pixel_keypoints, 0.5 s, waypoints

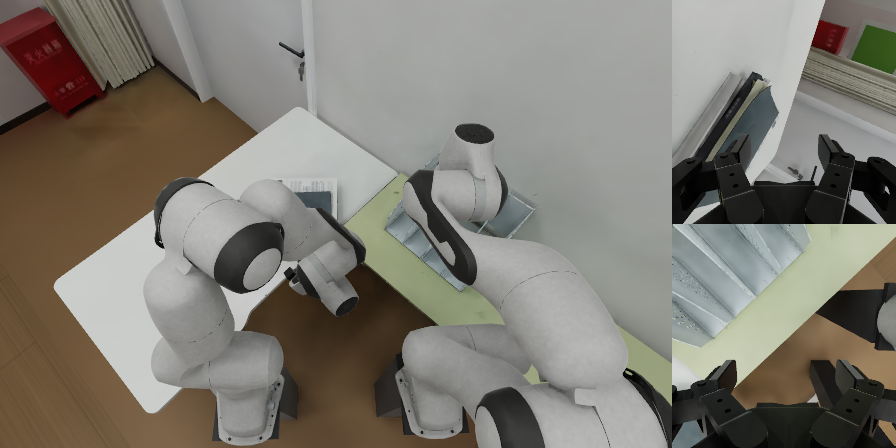R 248 10 942, -1 54 84, 5 84 -53, 85. L -132 40 1140, -49 -51 71, -48 -52 -70, 59. Camera 1154, 1 -50 -86

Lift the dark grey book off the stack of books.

L474563538460509533468536537
